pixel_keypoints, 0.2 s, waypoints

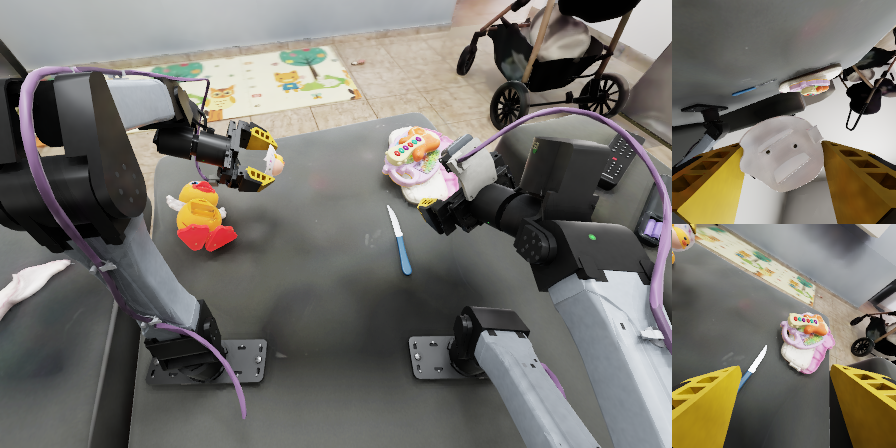R 194 -67 498, -32 -39 86, 77 -63 0, 87. L -133 -122 578, 88 15 44, -1 -95 32, 67. Camera 570, 1 -58 -81

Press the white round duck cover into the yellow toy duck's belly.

R622465590547459542582375491 L367380473435373464433429475
